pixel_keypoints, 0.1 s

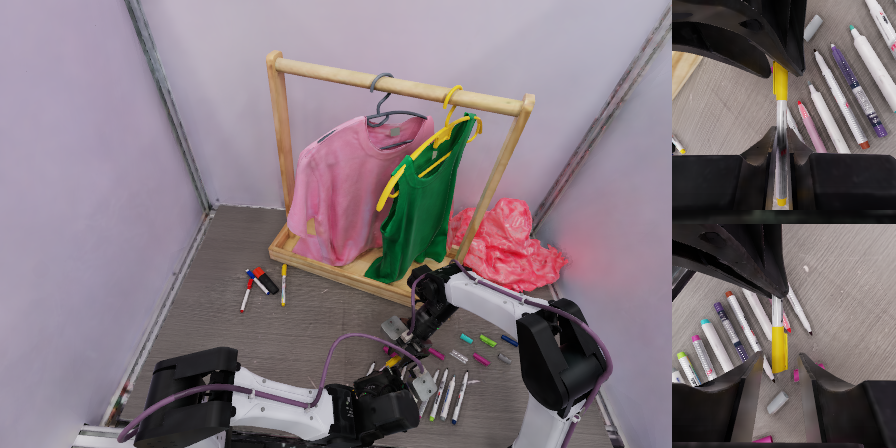R 141 315 787, -64 75 16, -55 -60 58, 32. L 94 343 755, 43 -12 90, 48 87 -11, 9. Camera 864, 1 -69 -73

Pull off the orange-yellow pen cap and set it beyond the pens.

R590650487563717490549693484 L522775501544733502539721500
